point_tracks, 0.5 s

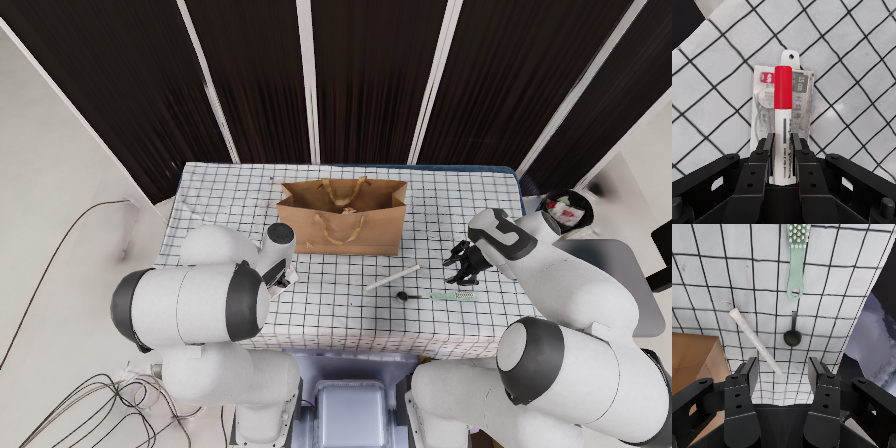R 342 143 1075, -48 45 75, 1 86 -50, 45. L -209 183 1178, -21 49 85, -70 -68 22, 14. Camera 1182, -1 -50 -86
0: (480.9, 256.6, 0.984)
1: (447.7, 261.7, 1.091)
2: (451.4, 281.7, 1.058)
10: (275.4, 265.2, 1.077)
11: (269.5, 275.8, 1.182)
12: (276.3, 283.1, 1.175)

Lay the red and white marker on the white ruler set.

0: (480.8, 256.6, 0.984)
1: (447.6, 261.7, 1.091)
2: (451.2, 281.8, 1.058)
10: (275.7, 268.3, 1.103)
11: (272.1, 279.0, 1.208)
12: (275.8, 283.4, 1.204)
